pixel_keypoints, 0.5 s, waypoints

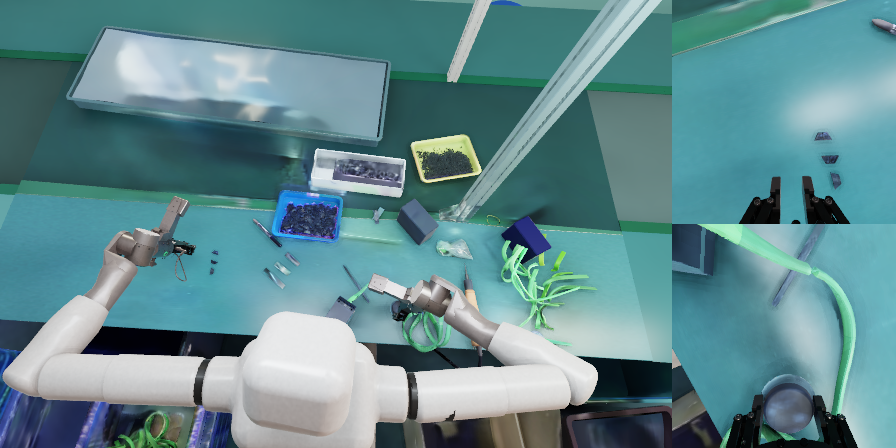R 199 263 1184, -15 31 94, 45 -82 35, 47. L -469 72 1202, 10 6 99, 94 32 -11, 19. Camera 1250, 1 -38 -93

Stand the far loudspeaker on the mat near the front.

R538567464521587469526566464 L334533500360537500348529500
